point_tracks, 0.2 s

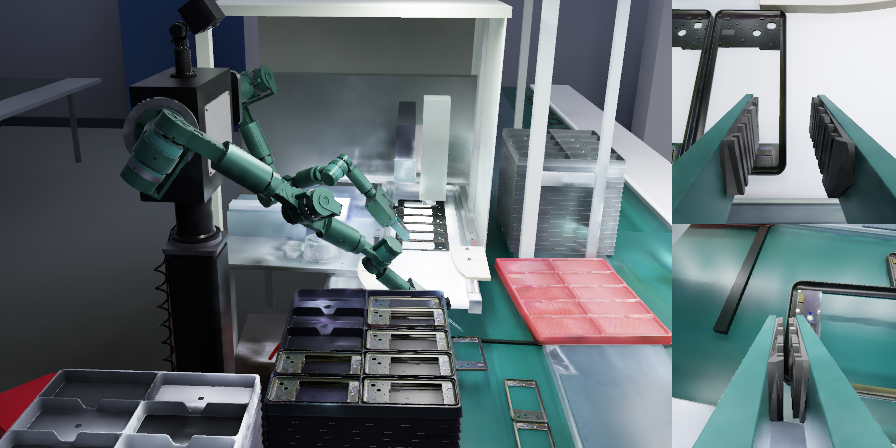R 311 278 1869, 75 60 28, 8 33 -94, 4. L 215 31 2229, 65 74 20, -10 35 -93, 30. Camera 961, 0 -94 -34
0: (422.3, 304.6, 1.836)
1: (454.3, 328.4, 1.880)
2: (456.5, 332.8, 1.857)
10: (380.6, 205.4, 2.205)
11: (404.9, 236.9, 2.206)
12: (405.1, 231.1, 2.252)

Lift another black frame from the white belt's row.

0: (422.7, 302.4, 1.837)
1: (454.8, 326.6, 1.880)
2: (456.7, 330.2, 1.861)
10: (380.6, 205.4, 2.205)
11: (404.9, 236.9, 2.206)
12: (405.1, 231.2, 2.252)
